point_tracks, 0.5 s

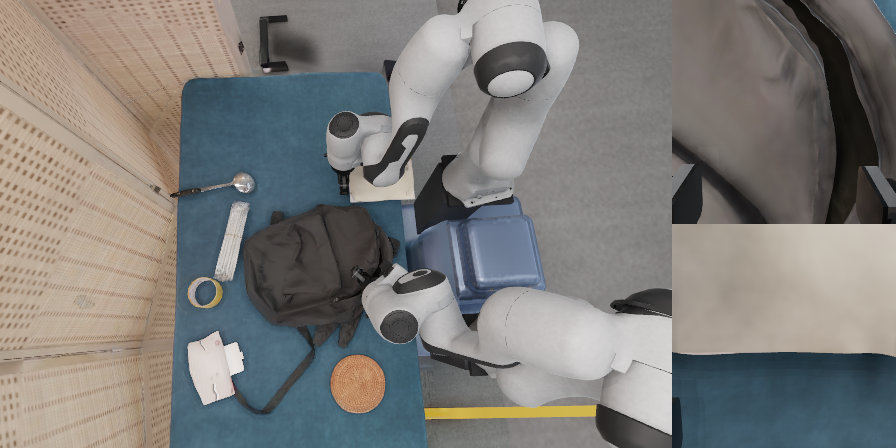R 21 -147 1234, 1 25 97, 5 97 -25, 85. L 87 150 1066, -10 -13 99, 74 65 17, 62. Camera 1195, 0 -25 -97
0: (343.3, 161.3, 1.118)
1: (341.9, 161.5, 1.248)
2: (343.8, 192.9, 1.221)
10: (377.1, 293.3, 0.948)
11: (379.0, 289.0, 1.073)
12: (356.9, 270.2, 1.059)

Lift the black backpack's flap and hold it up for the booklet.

0: (343.4, 161.3, 1.118)
1: (342.3, 166.9, 1.243)
2: (343.5, 187.2, 1.226)
10: (373.5, 289.1, 1.004)
11: (375.8, 285.2, 1.129)
12: (354.8, 267.1, 1.115)
